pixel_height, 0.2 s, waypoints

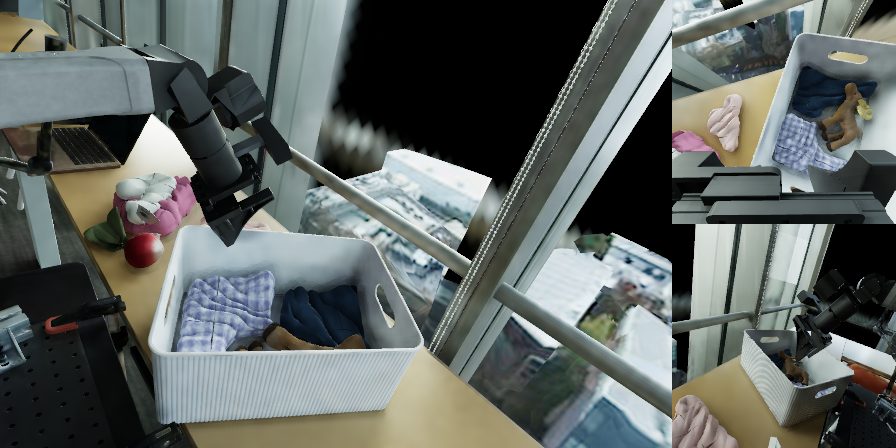R -116 330 511, 38 85 36, 51 13 -85, 74. Camera 537, 12 48 87, 97 -23 0

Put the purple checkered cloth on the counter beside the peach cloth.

R230249189495523508500
